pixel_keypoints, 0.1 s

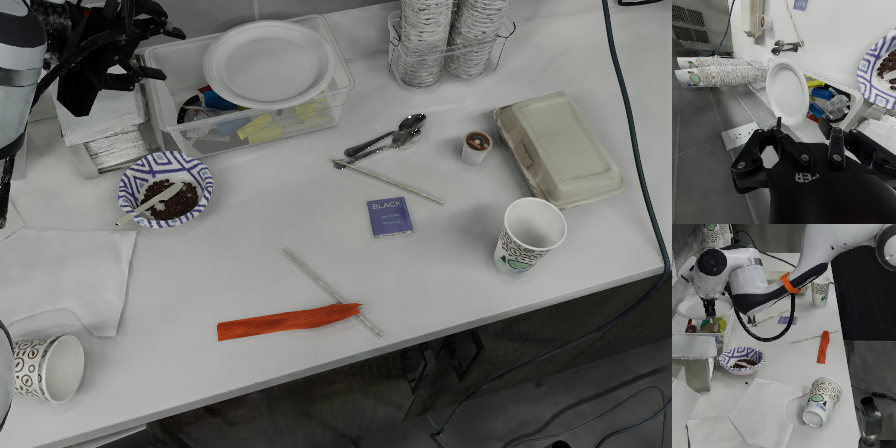R -248 -253 848, 62 -5 78, -54 69 48, 70. Camera 804, 2 -52 -85

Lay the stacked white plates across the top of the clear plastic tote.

R245213456343194452313287465
